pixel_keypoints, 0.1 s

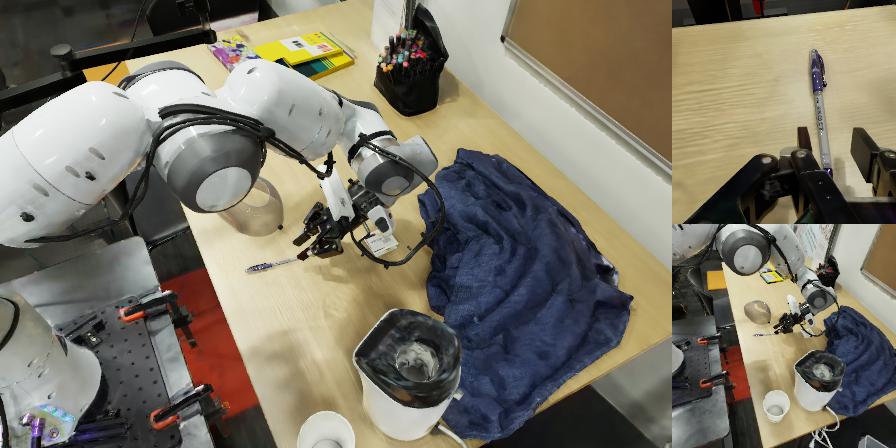R -76 53 1068, -74 57 34, -29 -74 61, 36. Camera 904, 0 -63 -78

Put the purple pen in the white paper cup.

R502499515465560517458534513
